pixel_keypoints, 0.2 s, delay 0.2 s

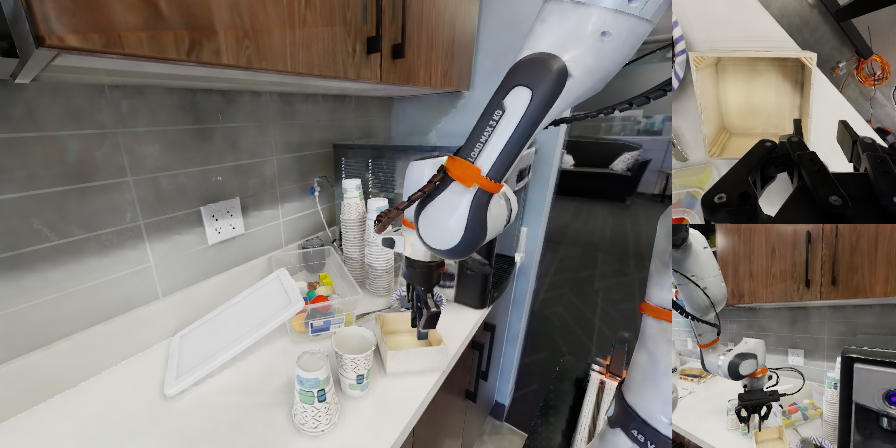R 169 211 627, 4 94 33, 7 32 -94, 36. Camera 527, -4 -94 -33

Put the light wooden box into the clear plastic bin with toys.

R584602523577662525586693518
